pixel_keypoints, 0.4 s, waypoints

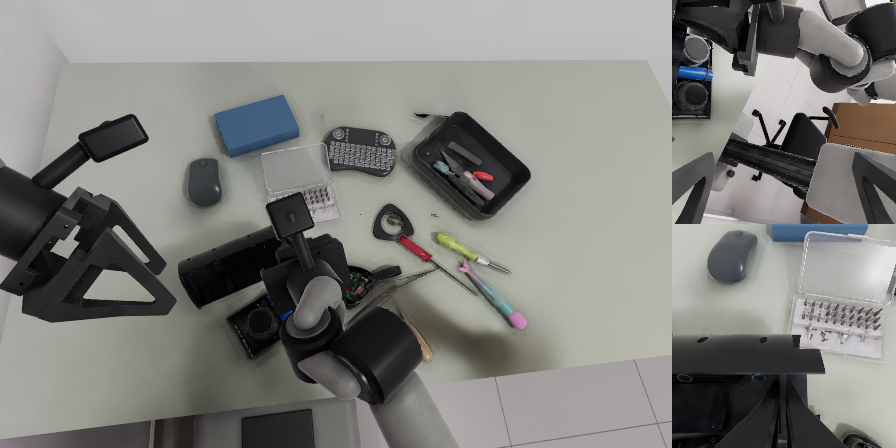R -67 33 507, -39 -37 84, 89 -37 26, 4. L -161 51 320, 67 52 53, 49 23 -84, 88. Camera 607, 10 -35 -93

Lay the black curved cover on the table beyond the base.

R462577558440539568453532564 L165474502326625494317555506
